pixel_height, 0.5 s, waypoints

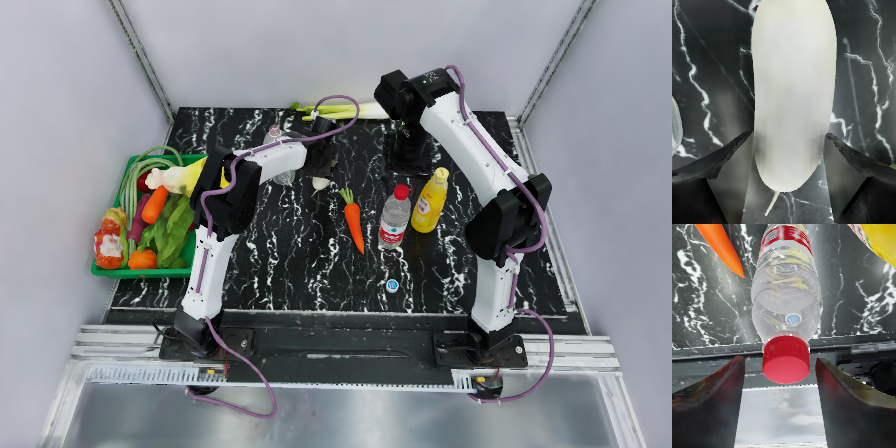R 139 656 488, 1 100 10, 99 1 -13, 49. L -44 839 680, 10 81 58, 98 0 -18, 46. Camera 884, 0 85 52, 100 0 0

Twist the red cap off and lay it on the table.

R402190228498500498451 L321174043499500500522
